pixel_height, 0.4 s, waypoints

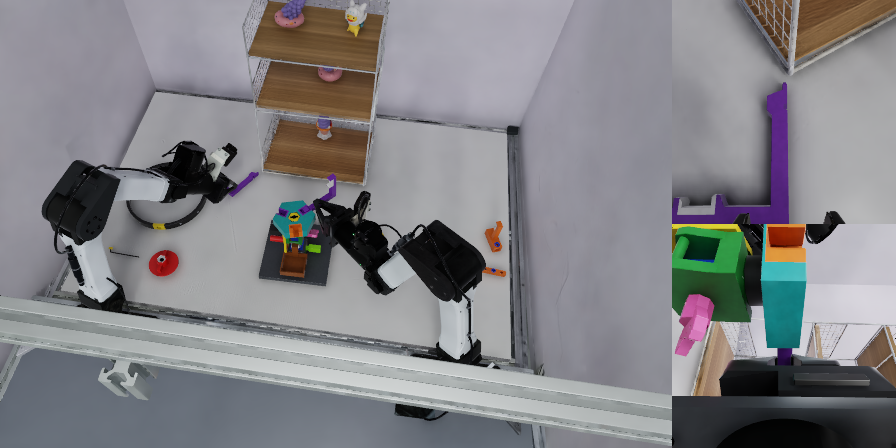R -34 1035 713, -63 -1 77, -1 -100 -2, 12. L -279 1137 854, 47 70 54, 75 1 -66, 33. Camera 1202, 1 84 54, 100 -1 0

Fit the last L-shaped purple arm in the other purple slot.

R317204167501500500488 L229184058500500499501
